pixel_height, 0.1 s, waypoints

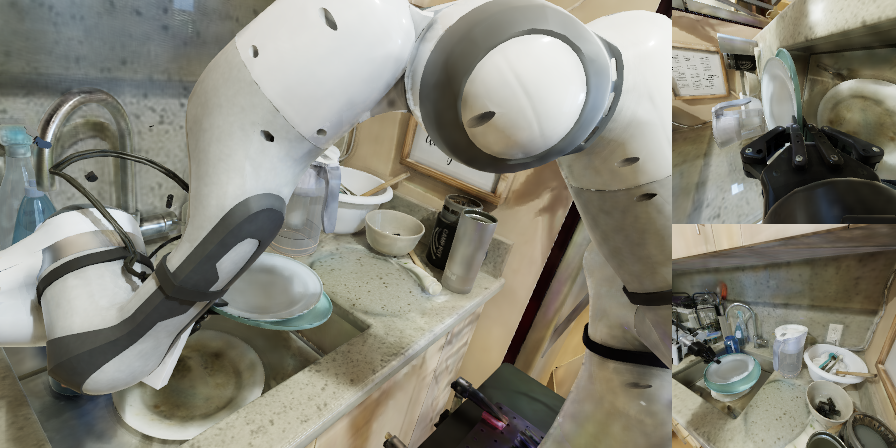R -120 428 561, 53 45 72, -26 89 -36, 9. Camera 661, 7 41 91, 99 -17 0

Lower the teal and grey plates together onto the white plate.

R218319206499500500491
